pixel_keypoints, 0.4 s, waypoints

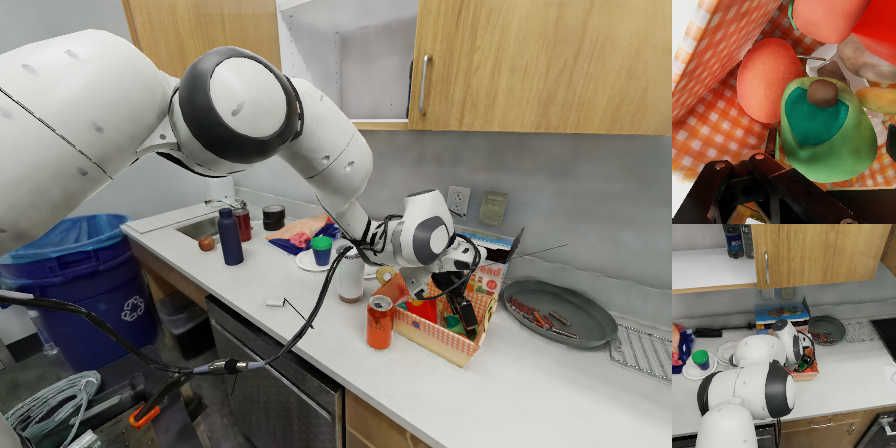R 312 242 650, 38 90 22, 4 -25 97, 77. Camera 531, -2 -93 -38

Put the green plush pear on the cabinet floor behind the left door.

R613585501630654547623641458
